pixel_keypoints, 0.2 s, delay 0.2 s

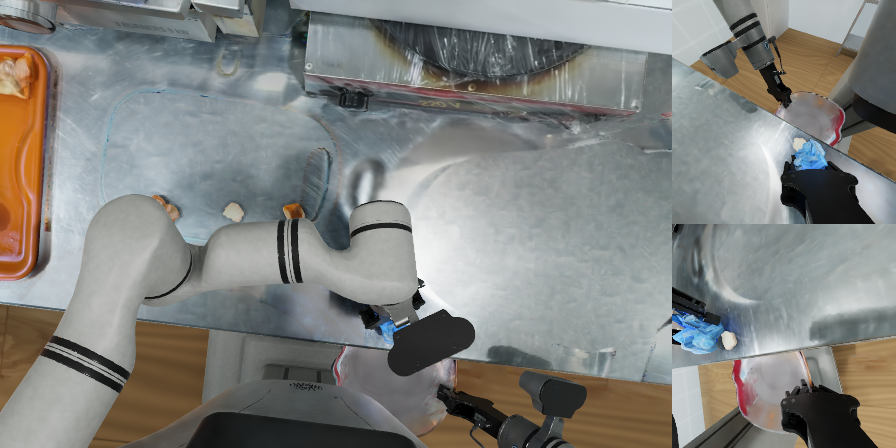R 181 275 884, -50 -17 85, 81 25 53, 4. L 84 134 787, 13 35 93, -92 40 -2, 37. Camera 808, 4 2 -100

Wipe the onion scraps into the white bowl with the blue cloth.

R664802500605748501613750499 L571670505563694504576687504
